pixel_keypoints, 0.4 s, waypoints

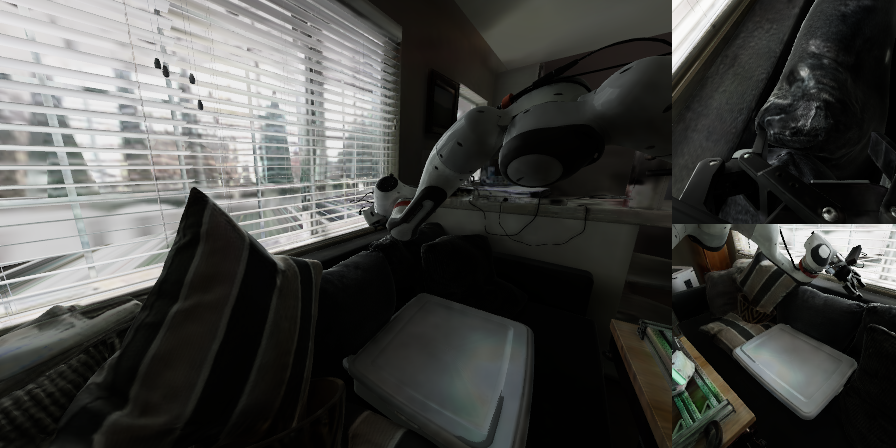R 223 35 1031, 18 48 86, 90 26 -34, 87. Camera 371, -3 -98 -21

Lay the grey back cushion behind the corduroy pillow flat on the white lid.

R544519559535524559557531562
